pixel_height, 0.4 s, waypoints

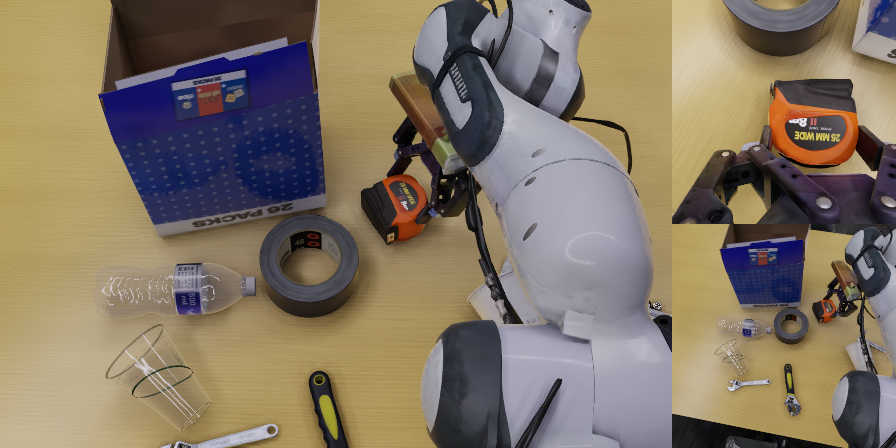R 95 962 604, -46 86 -22, -44 0 90, 77. Camera 1001, 0 86 51, 100 0 0

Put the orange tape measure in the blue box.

R407199041501499500458
